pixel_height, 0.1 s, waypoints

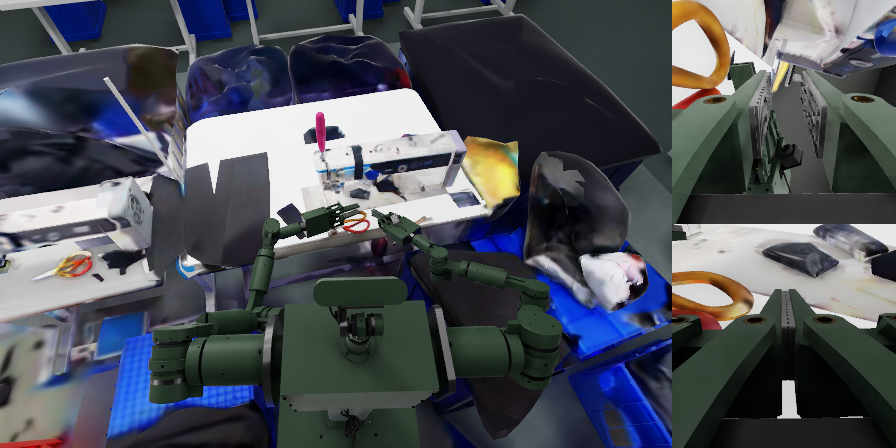R 151 1167 822, -54 37 75, 81 -1 59, 0. L 69 1116 804, 89 11 43, -2 -96 28, 20. Camera 1182, 0 83 55, 100 1 0

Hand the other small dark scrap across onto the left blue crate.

R379215014499512500500 L355209066500500500501
